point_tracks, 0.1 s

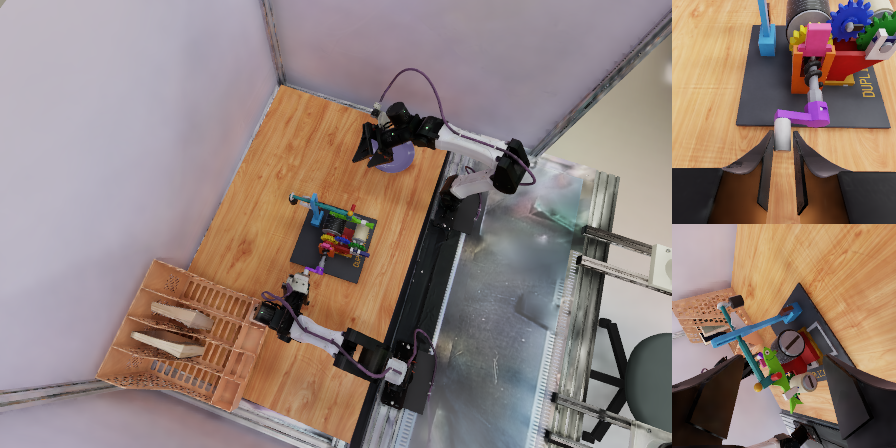R 87 -205 1272, -80 21 55, 58 6 81, 83. L -100 166 1260, 28 -80 54, 96 28 -8, 15. Camera 1349, 0 -30 -95
0: (396.5, 147.8, 1.206)
1: (354.5, 156.6, 1.230)
2: (371.3, 162.8, 1.314)
10: (291.5, 310.8, 1.196)
11: (309.7, 277.9, 1.259)
12: (299.1, 274.6, 1.262)

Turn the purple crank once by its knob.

0: (396.5, 147.8, 1.206)
1: (354.4, 156.6, 1.230)
2: (371.4, 162.9, 1.314)
10: (300.1, 311.8, 1.176)
11: (316.7, 277.3, 1.235)
12: (310.6, 275.3, 1.238)
